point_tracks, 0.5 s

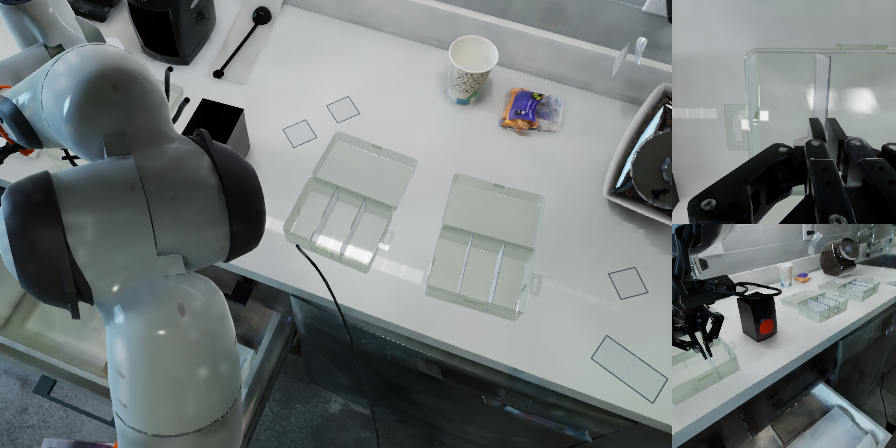R -403 -146 1089, 0 46 89, -94 -31 16, 5. Camera 962, 0 -45 -89
0: (84.6, 99.0, 0.982)
1: (115.4, 144.1, 1.087)
2: (103.0, 140.0, 1.091)

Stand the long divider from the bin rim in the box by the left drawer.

0: (84.9, 100.7, 0.986)
1: (114.5, 145.1, 1.091)
2: (103.5, 141.5, 1.095)
